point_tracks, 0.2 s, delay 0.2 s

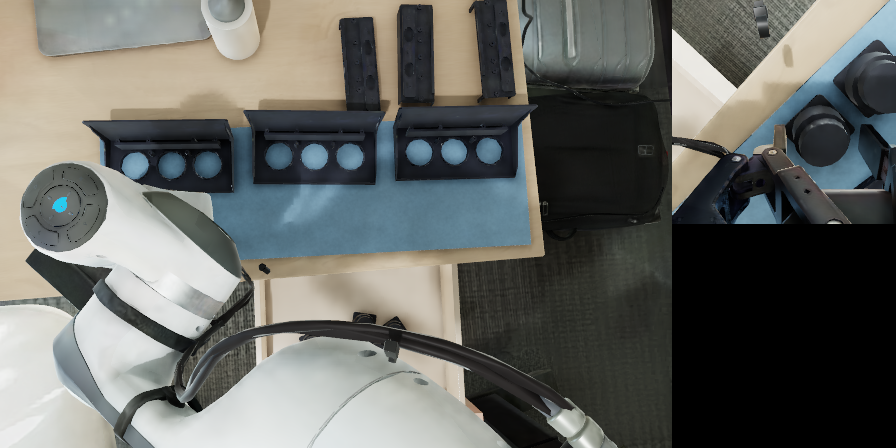R -228 19 759, -6 10 99, -74 -67 2, 57. Camera 793, 4 -7 -100
0: (144.5, 230.7, 0.640)
1: (189.8, 257.0, 0.758)
2: (148.4, 219.3, 0.760)

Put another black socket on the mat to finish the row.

0: (170.6, 261.8, 0.585)
1: (211.9, 283.8, 0.705)
2: (167.5, 242.8, 0.704)
